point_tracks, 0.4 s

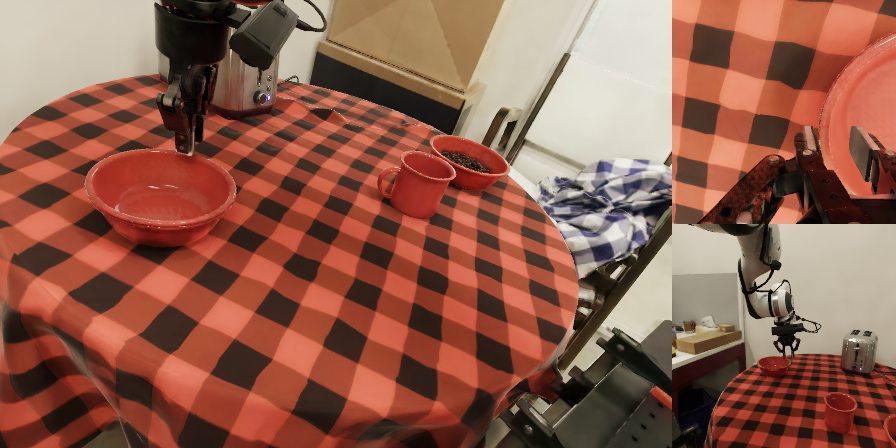R -187 -108 551, -23 72 66, -12 65 -75, 31. Camera 349, 24 -80 -55
0: (190.8, 46.4, 0.472)
1: (197.0, 129.6, 0.570)
2: (182.0, 149.4, 0.532)

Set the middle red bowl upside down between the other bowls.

0: (191.5, 45.6, 0.473)
1: (198.3, 129.3, 0.570)
2: (183.4, 148.7, 0.533)
